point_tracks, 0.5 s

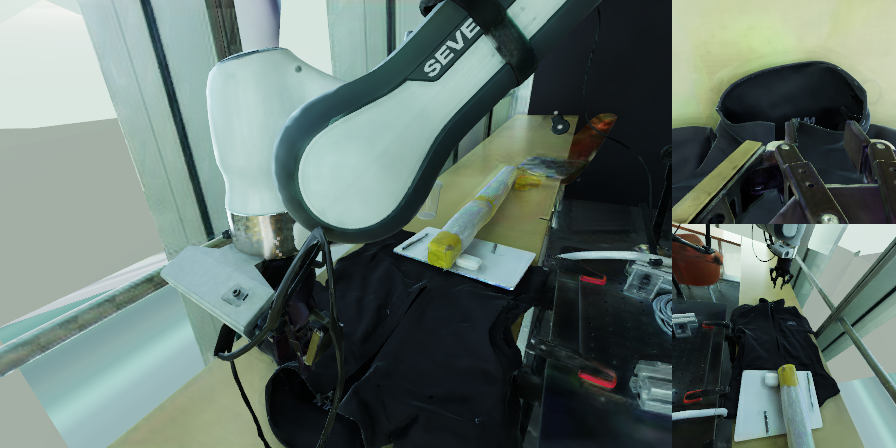R -53 172 419, 5 91 42, -79 -22 58, 41. Camera 474, -8 -90 -42
0: (283.1, 280.2, 0.369)
1: (312.0, 369.6, 0.402)
2: (278.3, 348.0, 0.437)

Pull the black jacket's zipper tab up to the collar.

0: (292.4, 277.8, 0.368)
1: (323.1, 366.3, 0.402)
2: (288.7, 346.0, 0.436)
